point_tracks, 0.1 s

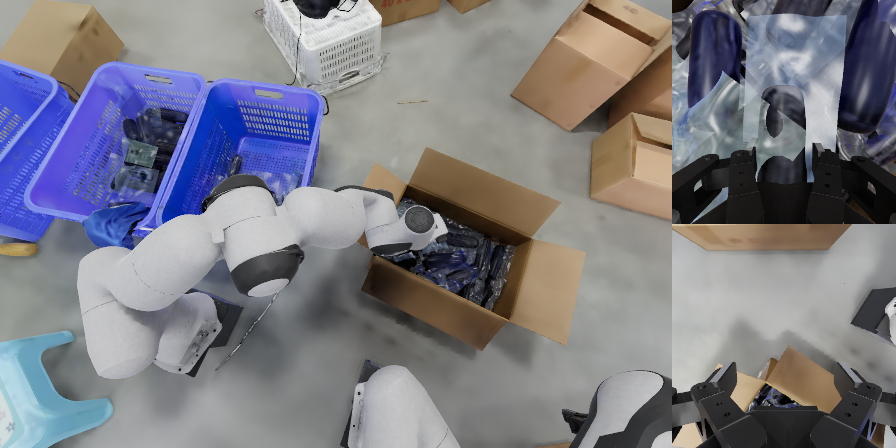R 474 350 563, 2 34 94, -99 12 -2, 85. L 261 75 1036, 19 26 95, 35 88 -31, 41. Camera 1134, 0 -33 -94
0: (654.2, 432.2, 0.450)
1: (619.0, 408.8, 0.564)
2: (564.0, 416.4, 0.561)
10: (414.4, 238.3, 0.923)
11: (416.4, 254.0, 1.027)
12: (408.7, 237.9, 1.046)

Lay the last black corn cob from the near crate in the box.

0: (654.3, 432.4, 0.450)
1: (619.1, 408.8, 0.564)
2: (564.1, 416.4, 0.561)
10: (414.3, 238.5, 0.928)
11: (413.7, 248.8, 1.038)
12: (411.1, 243.3, 1.044)
